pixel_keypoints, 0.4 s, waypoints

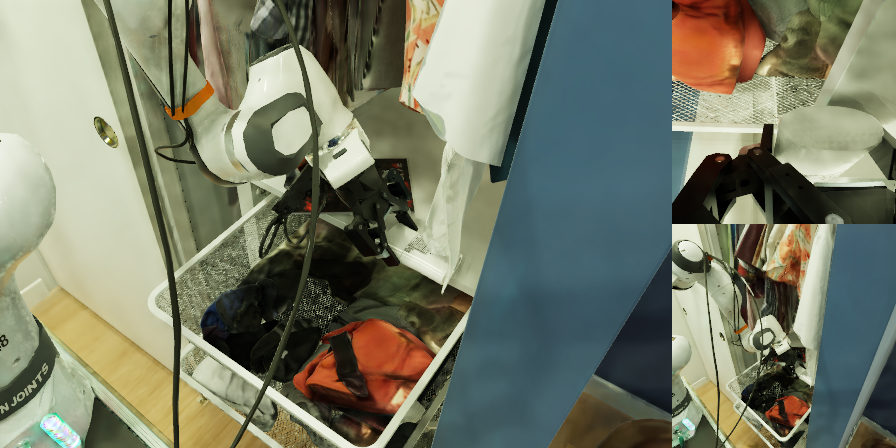R 102 33 876, 54 73 41, 45 -67 60, 70. Camera 653, 0 -71 -70

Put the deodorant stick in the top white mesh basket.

R454482472489591483506557456
